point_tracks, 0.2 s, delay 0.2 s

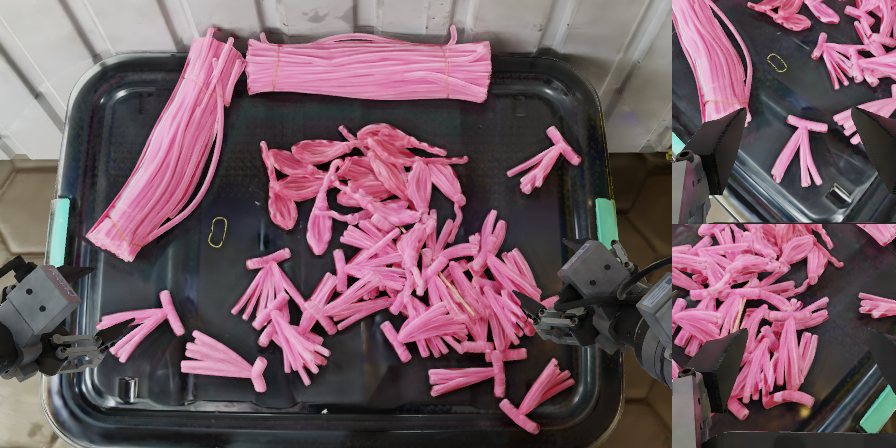R 219 47 1048, -44 -30 84, 71 -69 12, 77. L -234 75 1013, 51 -24 82, 65 73 -19, 70. Camera 1150, 0 -30 -95
0: (619.8, 311.5, 0.947)
1: (510.7, 300.6, 1.042)
2: (573.5, 236.9, 1.054)
10: (16.8, 336.7, 0.914)
11: (134.6, 330.1, 1.004)
12: (81.1, 264.6, 1.021)

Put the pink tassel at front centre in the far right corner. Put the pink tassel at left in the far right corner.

0: (610.4, 319.4, 0.956)
1: (506.5, 324.6, 1.051)
2: (549.8, 256.9, 1.065)
10: (41.5, 323.7, 0.968)
11: (146.7, 333.4, 1.058)
12: (113.8, 272.6, 1.076)
